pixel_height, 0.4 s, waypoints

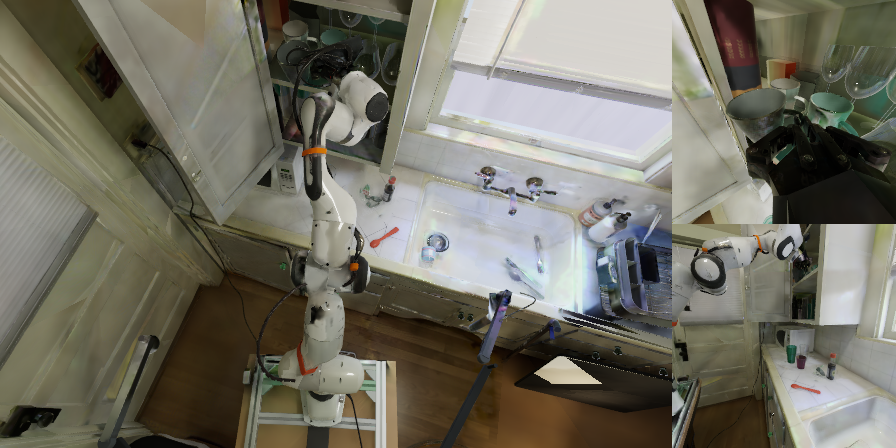R -37 751 934, -42 29 86, 90 -1 44, 14. Camera 1493, 1 89 45, 100 -1 0

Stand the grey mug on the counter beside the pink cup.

R321055757502500503486
